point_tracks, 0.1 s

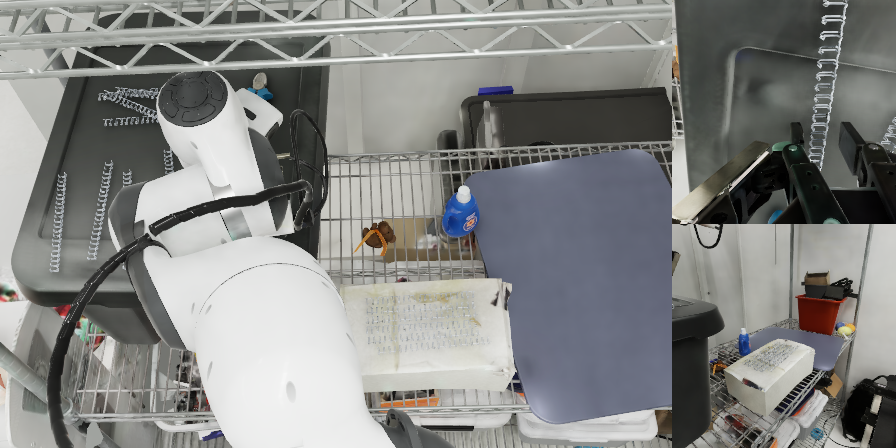R -137 -31 1028, 1 27 96, -99 15 -3, 32. Camera 1150, -6 -54 -84
0: (228.0, 174.1, 0.913)
1: (259.0, 199.7, 1.029)
2: (223.2, 205.1, 1.027)

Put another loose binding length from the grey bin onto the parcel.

0: (228.6, 176.2, 0.912)
1: (248.7, 203.3, 1.027)
2: (234.7, 205.4, 1.027)
